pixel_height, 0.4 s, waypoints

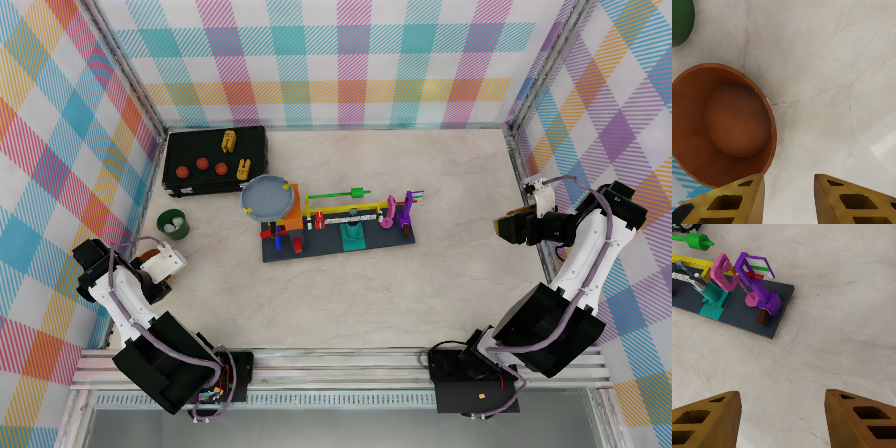R 353 719 422, -54 64 54, 82 26 51, 43. L -433 865 339, -1 93 38, 70 28 -66, 24. Camera 960, -1 87 50, 100 1 0

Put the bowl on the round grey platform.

R505220240500500500501 L159282073504499505501
